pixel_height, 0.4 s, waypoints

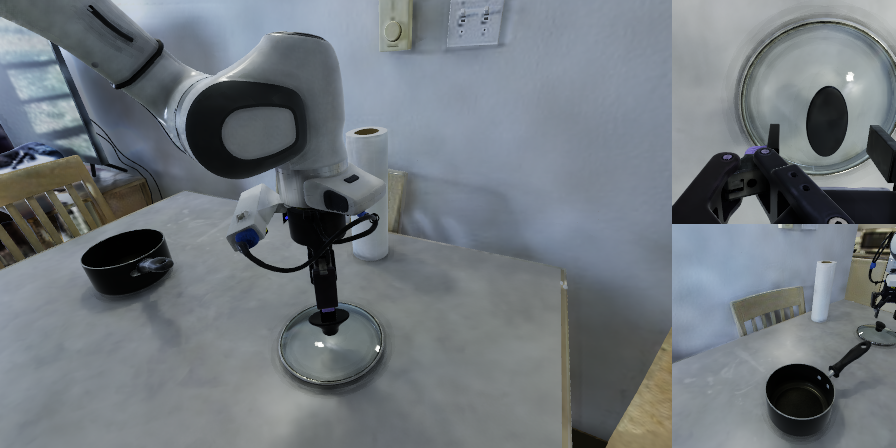R -40 332 382, 0 100 -2, -12 2 99, 65. Camera 428, -3 47 88, 100 7 0

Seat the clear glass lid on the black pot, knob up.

R329321051502498500501
